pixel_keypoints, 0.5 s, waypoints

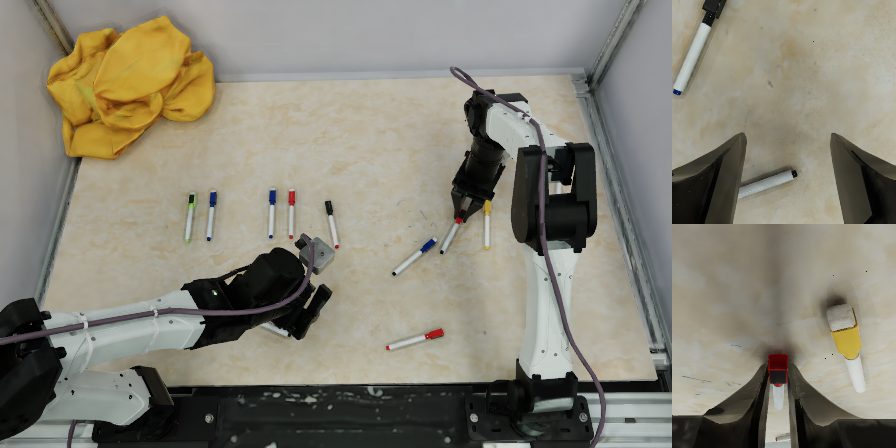R 252 -23 1102, -1 57 82, 87 42 -27, 12. L -59 134 962, 49 -9 87, 73 58 -35, 60. Camera 975, -3 -48 -87

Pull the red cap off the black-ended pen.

R636408458618466461627473463 L424640500484639499449593501
